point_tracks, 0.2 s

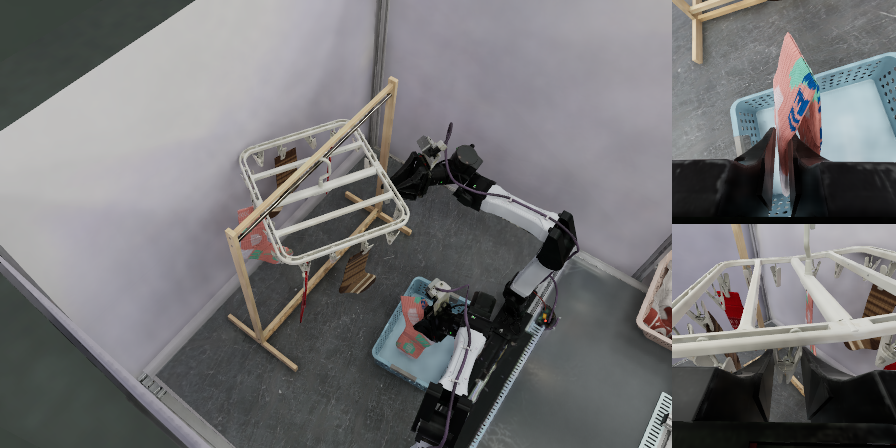R 134 -91 1417, -95 10 -29, -27 -74 61, 27. L 223 268 1488, -69 -14 71, 68 -46 57, 11. Camera 1563, 0 -56 -83
0: (430.8, 184.5, 1.452)
1: (391.5, 194.9, 1.402)
2: (385.5, 182.0, 1.431)
10: (456.7, 336.5, 1.403)
11: (422.3, 320.6, 1.497)
12: (415.4, 327.1, 1.479)

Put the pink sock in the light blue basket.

0: (429.5, 171.4, 1.453)
1: (396.9, 187.5, 1.388)
2: (387.4, 175.9, 1.412)
10: (460.0, 331.6, 1.437)
11: (426.0, 320.1, 1.533)
12: (421.5, 323.6, 1.521)
